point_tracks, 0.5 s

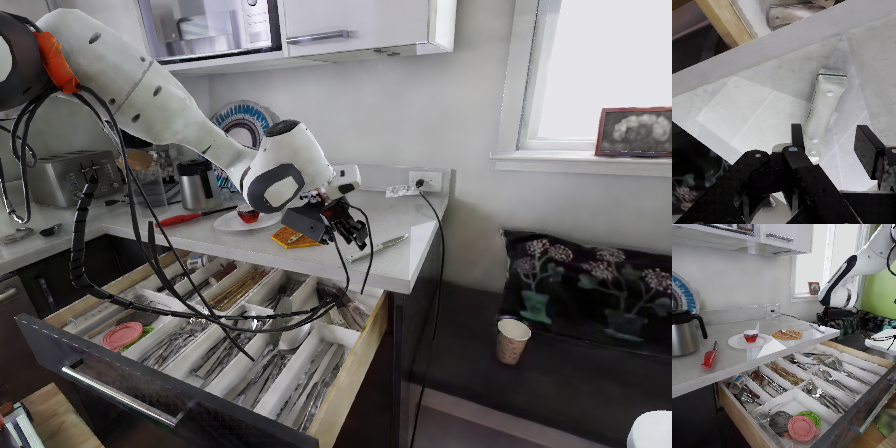R 48 45 818, 43 65 63, -64 -27 72, 43. Camera 412, -6 -92 -39
0: (334.5, 209.5, 0.742)
1: (364.4, 246.2, 0.795)
2: (347.1, 238.3, 0.840)

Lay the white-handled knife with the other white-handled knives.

0: (335.8, 211.0, 0.746)
1: (365.8, 247.9, 0.796)
2: (348.7, 240.0, 0.843)
